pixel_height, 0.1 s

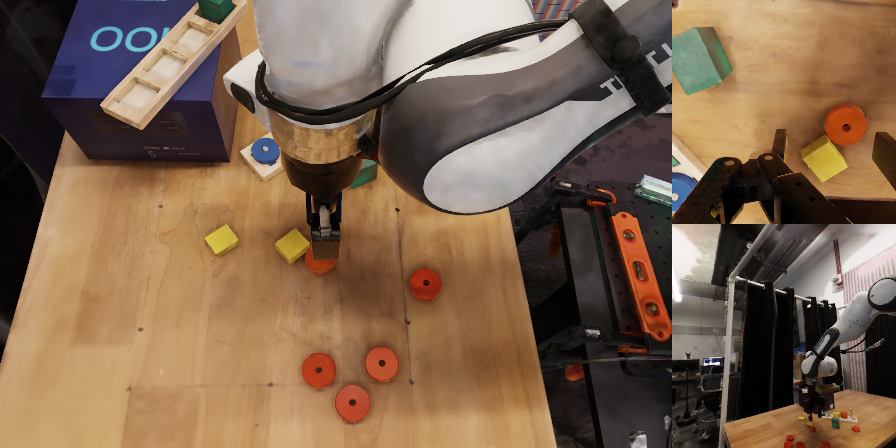R -12 499 254, 0 100 -3, 6 -3 -100, 60. Camera 552, 0 89 45, 100 0 0

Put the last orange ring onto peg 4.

R322245044504508499501
